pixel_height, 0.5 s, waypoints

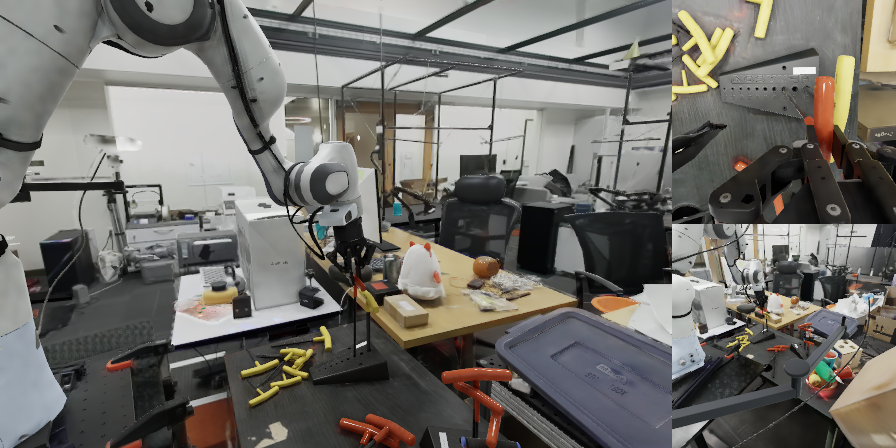R 43 307 798, 13 99 9, 93 -15 32, 17. Camera 570, 0 20 98, 100 2 0

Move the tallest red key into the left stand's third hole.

R357280256500500500484
